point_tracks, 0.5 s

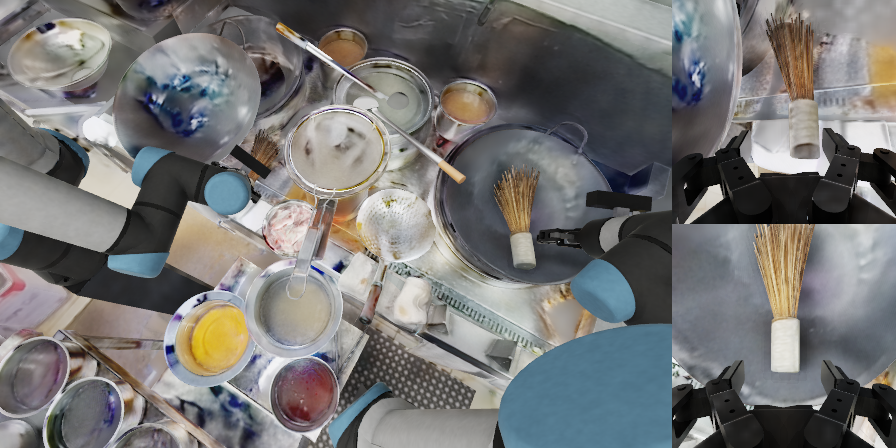R 490 37 684, 4 8 100, 99 13 -5, 69. L -262 -116 825, -25 -22 94, 76 56 33, 64. Camera 929, 0 -37 -93
0: (604.7, 239.1, 0.565)
1: (539.0, 238.2, 0.686)
2: (581.0, 243.7, 0.682)
10: (234.1, 184.7, 0.712)
11: (250.3, 189.5, 0.839)
12: (222.7, 170.1, 0.811)

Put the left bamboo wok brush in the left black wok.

0: (604.7, 239.1, 0.565)
1: (539.0, 238.2, 0.686)
2: (580.9, 243.7, 0.682)
10: (229.7, 193.5, 0.714)
11: (248.9, 192.1, 0.840)
12: (220.0, 174.5, 0.811)
